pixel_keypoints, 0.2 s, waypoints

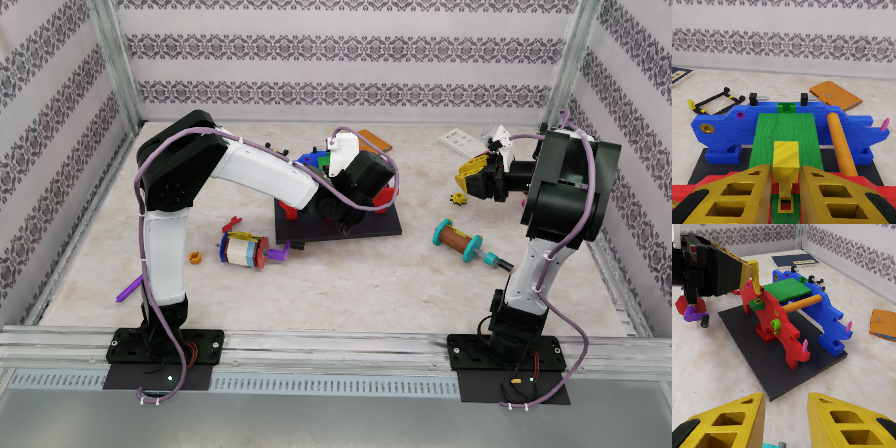R 245 -94 1019, -86 -7 51, 44 -62 65, 21. L 4 -109 1068, -10 -47 88, 99 -6 8, 12. Camera 820, 0 -73 -69

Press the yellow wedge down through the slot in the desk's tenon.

R690430500623436502629420498 L509461505507423504497424505
